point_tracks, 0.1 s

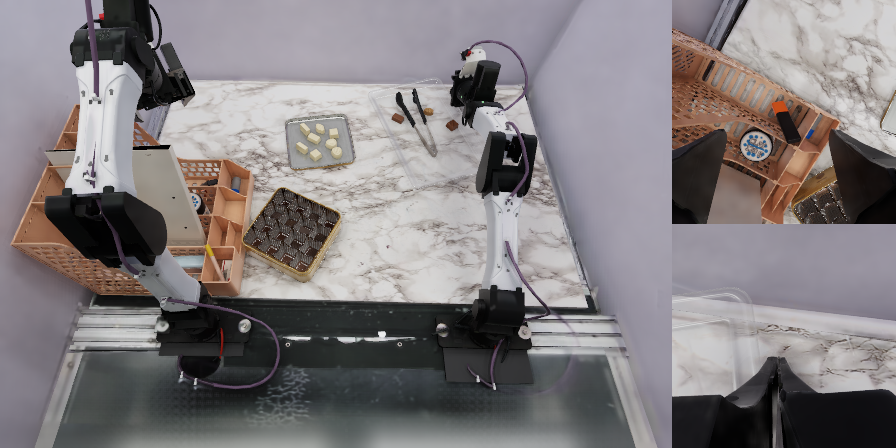R 363 -413 1151, -13 -66 74, 99 -15 4, 0. L -354 -238 750, -33 -12 94, 87 -44 25, 86. Camera 839, 0 -48 -88
0: (469.3, 106.5, 1.062)
1: (450.7, 90.5, 1.151)
2: (457.0, 89.7, 1.152)
10: (151.8, 92.8, 0.638)
11: (185.3, 95.9, 0.763)
12: (133.5, 114.9, 0.737)

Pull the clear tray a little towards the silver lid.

0: (465.2, 107.6, 1.056)
1: (445.6, 93.7, 1.149)
2: (451.9, 93.0, 1.150)
10: (151.9, 92.7, 0.638)
11: (185.3, 96.0, 0.763)
12: (133.7, 114.9, 0.737)
